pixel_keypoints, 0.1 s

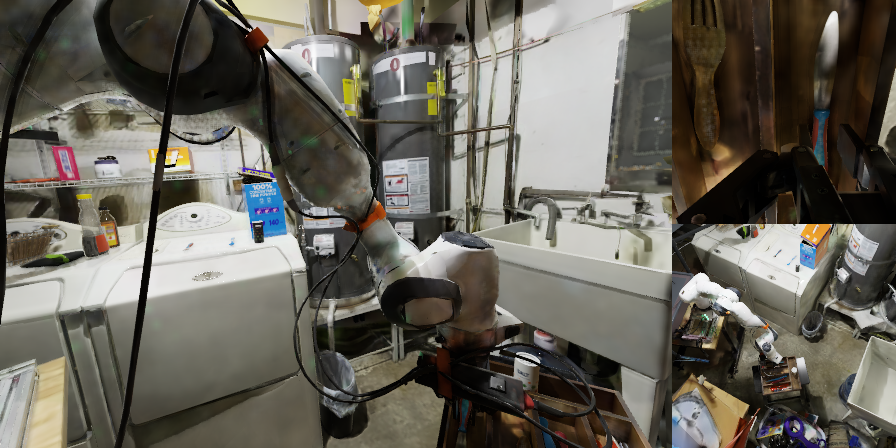R 234 345 487, 14 94 30, -86 -3 50, 23. Camera 244, -6 -98 -17

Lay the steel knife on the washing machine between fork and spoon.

R629715514644797513616782519
